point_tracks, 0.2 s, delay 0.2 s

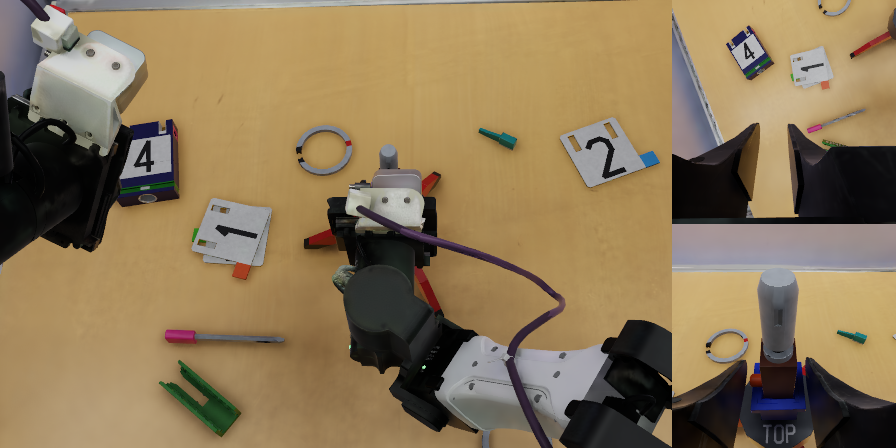R 54 -38 806, 5 -90 43, 99 0 -12, 50. L -196 -38 634, 23 -40 89, 90 44 -4, 25. Camera 854, -10 -43 -90
0: (385.1, 295.7, 0.754)
1: (354.4, 187.8, 0.810)
2: (421.0, 187.3, 0.802)
10: (9.2, 239.0, 0.527)
11: (122.0, 189.9, 0.633)
12: (73.2, 166.1, 0.635)

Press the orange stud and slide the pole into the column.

0: (386.4, 295.0, 0.754)
1: (374.5, 187.0, 0.807)
2: (403.0, 186.8, 0.804)
10: (9.0, 238.6, 0.527)
11: (122.6, 190.1, 0.633)
12: (72.7, 165.6, 0.634)
